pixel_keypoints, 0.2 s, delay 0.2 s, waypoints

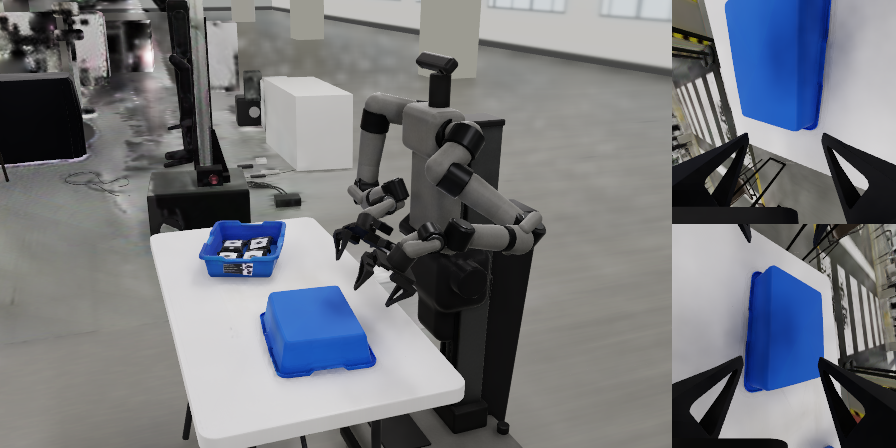R 44 102 1739, -31 87 -38, -81 -45 -38, 89. L 86 162 1582, -56 77 31, 82 46 35, 89. Camera 854, 0 -94 -34

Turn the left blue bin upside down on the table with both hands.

R530498500534573501498544499 L567543497556618497516585496
